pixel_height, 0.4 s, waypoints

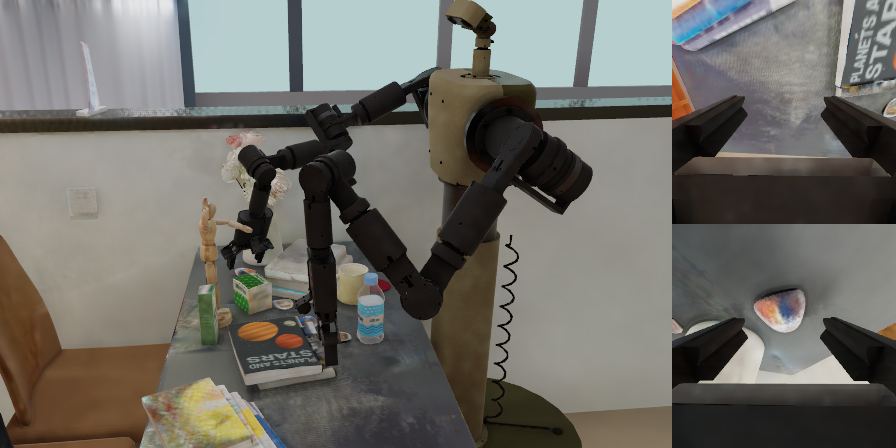R -266 756 1740, -25 89 38, -84 -1 -54, 76. L -15 649 1076, 6 100 0, -15 1 99, 78. Camera 791, 0 34 94, 100 0 0

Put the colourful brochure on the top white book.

R244263035501501500502 L328352142500500500500
